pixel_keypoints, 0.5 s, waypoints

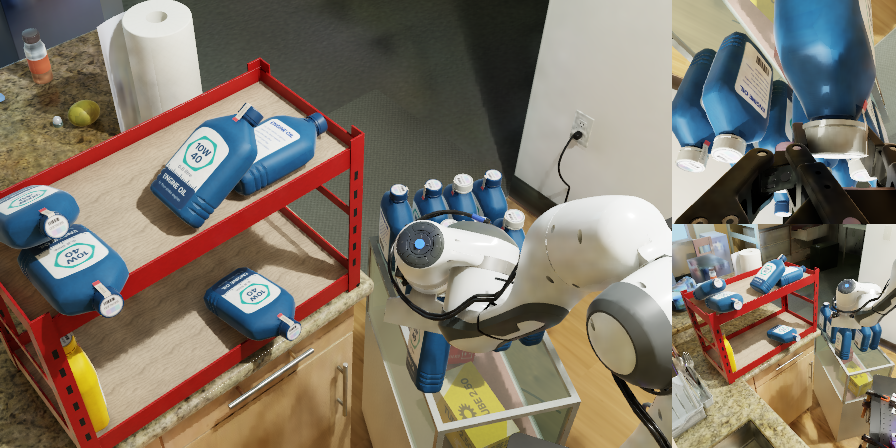R 185 110 1543, 19 24 95, -95 -19 24, 41. Camera 1315, 0 -70 -72

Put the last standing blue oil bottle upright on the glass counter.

R628591529635577532625573525
